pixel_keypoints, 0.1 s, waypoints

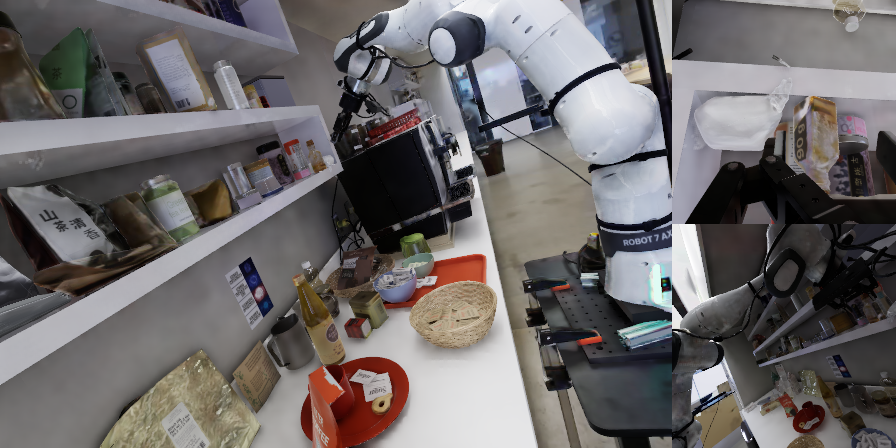R -2 -302 1237, -38 85 37, -24 30 -92, 68. Camera 552, -37 -91 -20

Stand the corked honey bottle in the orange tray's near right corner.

R510317498499364494494366502
